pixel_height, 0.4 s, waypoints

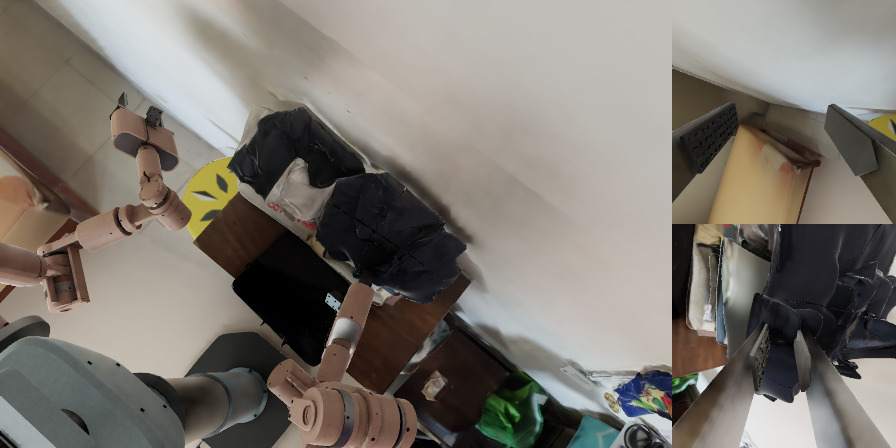R 64 1317 182, 29 59 75, 22 -80 55, 21. L -457 1424 598, -29 54 79, 70 68 -21, 82. Camera 1608, 0 98 22, 100 0 0

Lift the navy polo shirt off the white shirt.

R365278292500500500479 L199169147528585529500
